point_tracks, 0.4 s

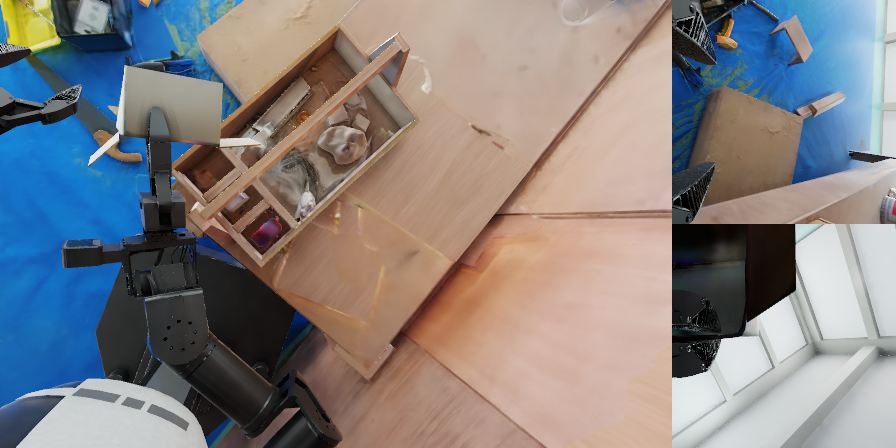R -256 -155 523, 6 -97 -25, 52 25 -82, 4. L -482 -273 642, 35 -66 66, 80 58 16, 92. Camera 859, 19 1 -98
0: (161.2, 197.9, 0.553)
1: (155.2, 114.8, 0.532)
2: (157.1, 114.9, 0.513)
10: (-6.3, 97.1, 0.563)
11: (89.2, 87.8, 0.651)
12: (30.1, 46.3, 0.634)

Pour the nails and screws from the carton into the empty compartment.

0: (153.3, 212.5, 0.596)
1: (142.8, 136.2, 0.560)
2: (140.6, 138.3, 0.542)
